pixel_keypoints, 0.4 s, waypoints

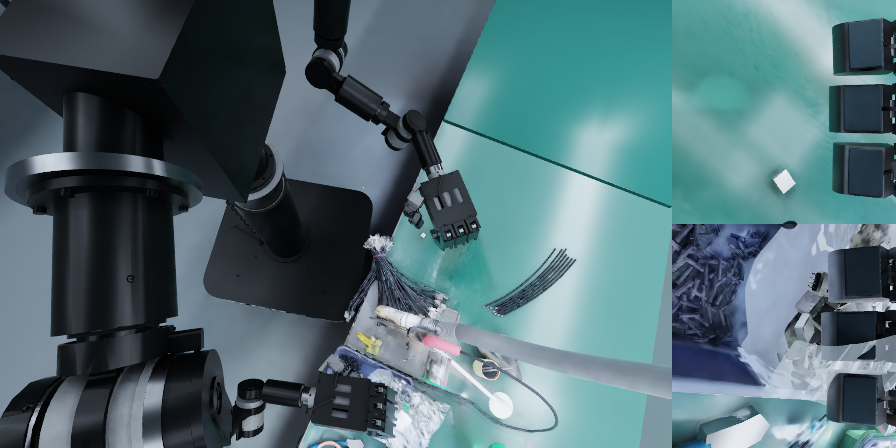R 86 435 803, 21 56 80, -67 -51 53, 27, tips -111 -70 127, -99 -99 124, -75 -117 125, -53 -136 119. L 261 16 892, 2 20 98, 84 53 -13, 29, tips -112 68 129, -100 102 127, -77 121 127, -53 138 119. Base. Camera 920, 0 -32 -95

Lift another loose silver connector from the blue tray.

R528743501541761504529744498t500500500i500500500m500500500r500500500 L604495500598514501585503499t500500500i500500500m500500500r500500500
